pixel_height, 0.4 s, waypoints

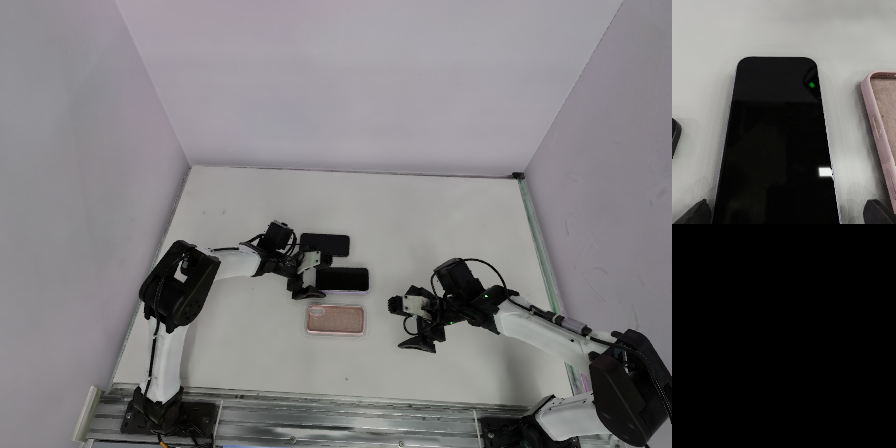R 151 884 320, -71 71 0, -4 -3 -100, 94. L -43 967 479, 79 61 -3, -3 -2 -100, 91. Camera 992, 0 83 56, 100 0 0

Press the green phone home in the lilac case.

R403325108500500500501 L323272066500500508501
